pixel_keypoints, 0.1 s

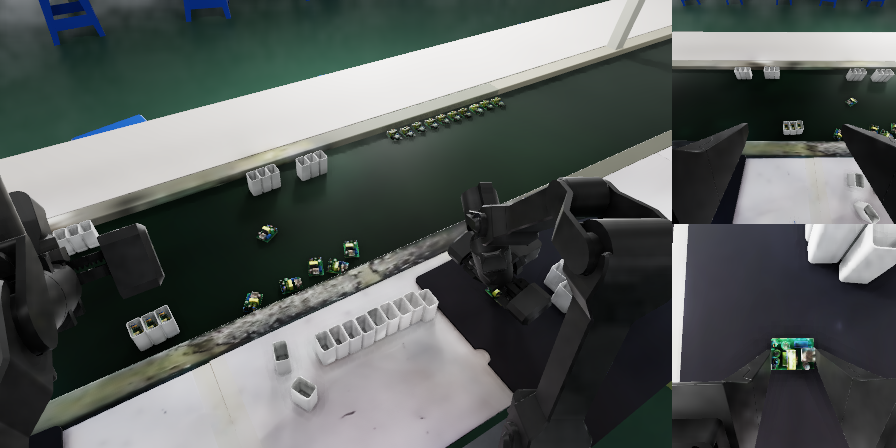R 302 122 799, 38 49 79, 52 60 -61, 39. L -280 57 443, -37 -3 93, 88 -34 34, 86. Camera 689, 0 -70 -72

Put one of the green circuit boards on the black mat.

R656558502646578508677620493 L197617500
